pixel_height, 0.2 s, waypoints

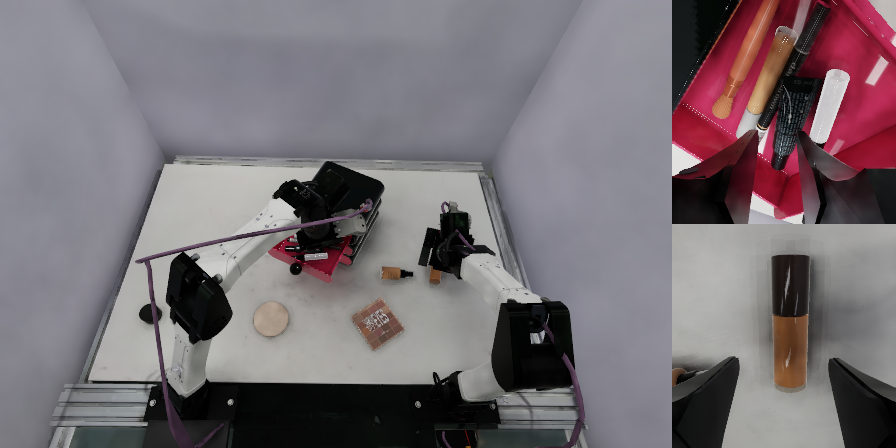R 310 869 449, 15 82 55, 96 0 -27, 66. L -46 768 450, 14 96 26, 23 23 -95, 31. Camera 938, 2 84 55, 100 -3 0

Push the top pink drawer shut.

R439262069500500500501 L309238198502492492499
